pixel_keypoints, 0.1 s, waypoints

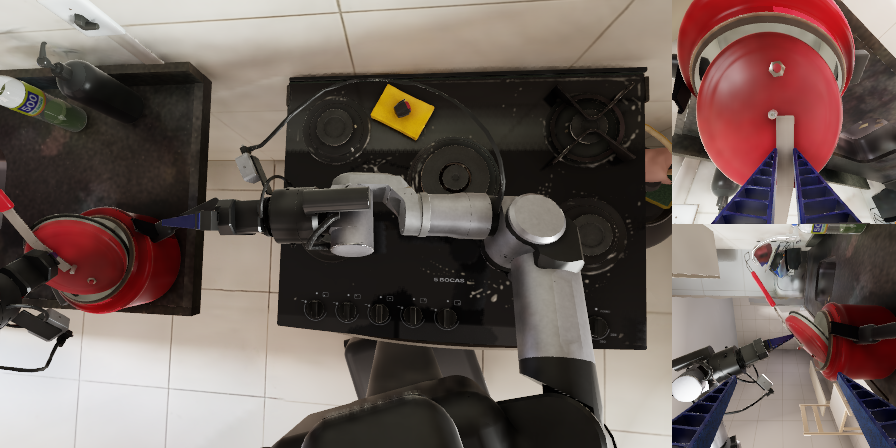R -252 -3 677, -99 -2 16, 16 2 99, 103. L -523 65 736, -10 -22 97, -84 54 4, 18. Camera 896, -15 -7 -99

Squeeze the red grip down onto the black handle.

R419499501329496496370498504 L175590510216560508224551509
